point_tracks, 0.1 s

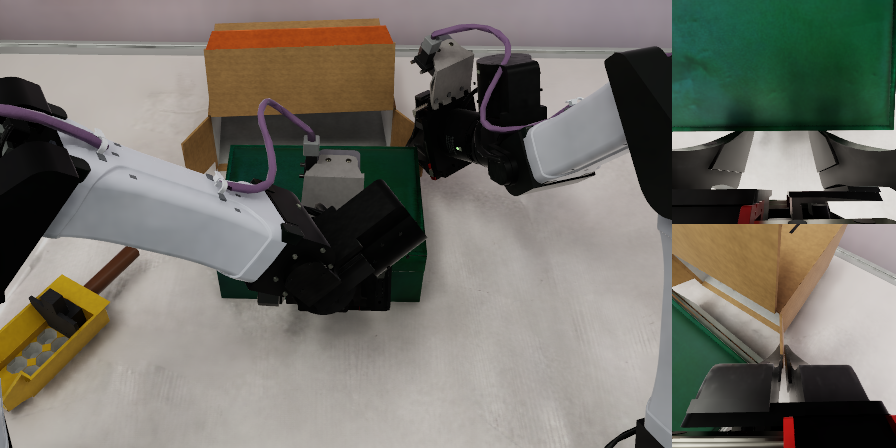R 98 -98 964, -57 -25 79, 78 -46 42, 3. L -12 64 827, 0 -10 99, 100 3 0, 81. Camera 699, 1 -67 -74
0: (478.9, 165.0, 0.870)
1: (405.7, 151.5, 0.959)
2: (418.7, 144.2, 0.969)
10: (323.4, 305.2, 0.708)
11: (371.0, 283.4, 0.827)
12: (279.5, 281.1, 0.827)

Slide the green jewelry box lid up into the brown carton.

0: (478.9, 165.0, 0.870)
1: (406.5, 151.1, 0.960)
2: (418.0, 144.7, 0.968)
10: (328.5, 286.1, 0.727)
11: (371.3, 258.2, 0.846)
12: (281.3, 261.8, 0.844)
